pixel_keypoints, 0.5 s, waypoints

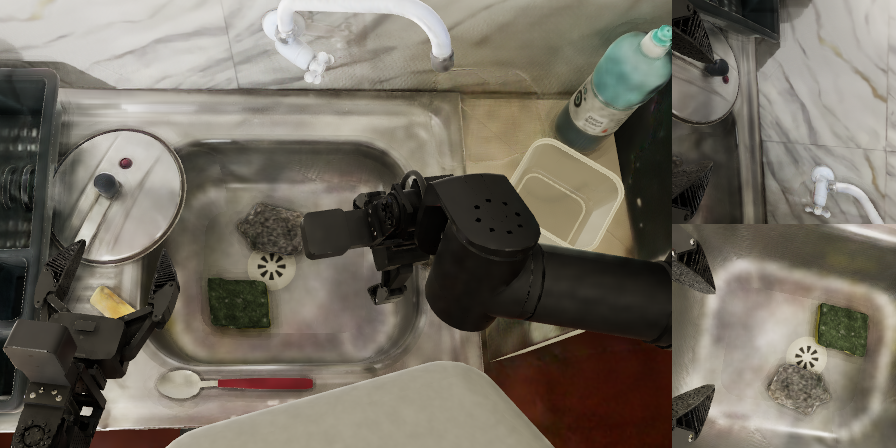R 38 47 873, -25 25 94, -19 -96 21, 88. L -252 20 744, 9 -80 59, 99 12 1, 92. Camera 992, 4 -31 -95

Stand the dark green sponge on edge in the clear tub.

R479598631422661577428562587
